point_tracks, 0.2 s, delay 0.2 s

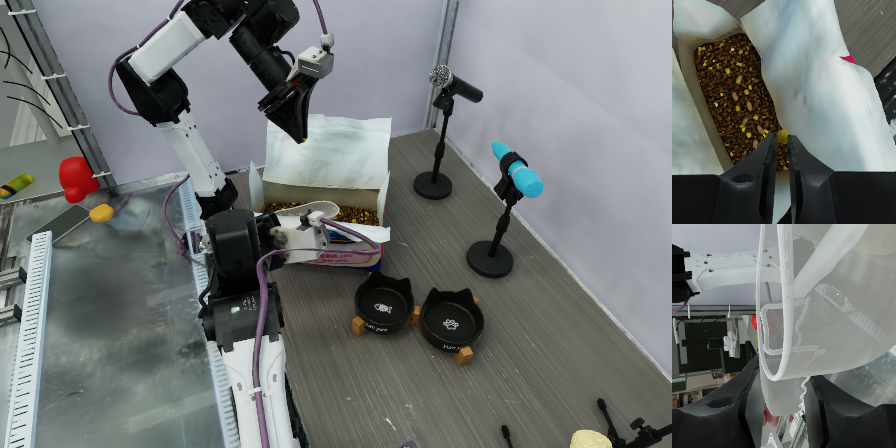R -157 14 721, -3 -43 90, 34 84 42, 28. L -62 -165 813, 61 75 27, -44 59 -68, 7. Camera 843, 0 -70 -72
0: (225.3, 272.1, 0.613)
1: (233.0, 220.4, 0.711)
2: (245.6, 245.0, 0.731)
10: (259.4, 78.5, 0.781)
11: (298.6, 136.9, 0.804)
12: (305.7, 130.2, 0.822)

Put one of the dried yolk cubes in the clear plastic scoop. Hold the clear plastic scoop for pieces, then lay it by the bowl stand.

0: (217.7, 233.3, 0.666)
1: (240.9, 186.9, 0.757)
2: (243.6, 196.9, 0.768)
10: (259.4, 78.4, 0.781)
11: (299.6, 135.9, 0.806)
12: (304.9, 130.9, 0.820)
